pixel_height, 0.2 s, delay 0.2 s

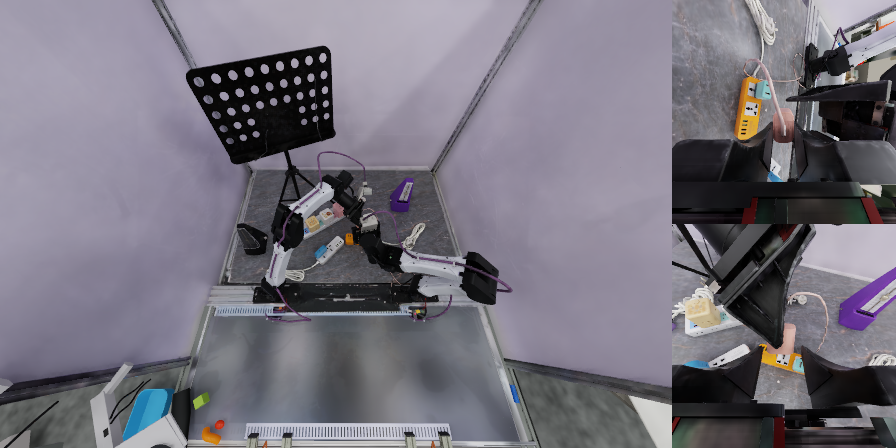R 110 775 403, -19 29 94, 97 -8 22, 63. L 101 772 430, 76 53 -37, 11 -67 -73, 27. Camera 941, -1 88 48, 100 1 0

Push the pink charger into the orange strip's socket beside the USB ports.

R373227190490499497500 L359223159536508502487
